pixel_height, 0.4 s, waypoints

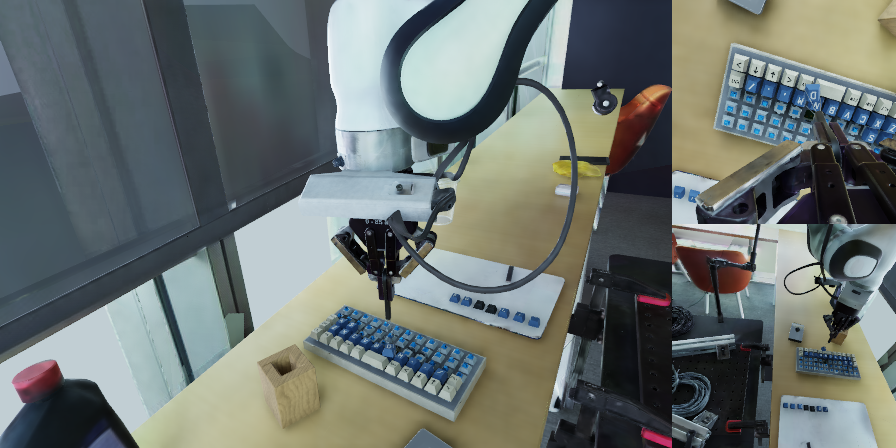R 40 303 452, 2 100 0, -94 2 34, 8. Camera 450, -4 41 91, 100 9 0

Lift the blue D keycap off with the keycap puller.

R458334151500448502493
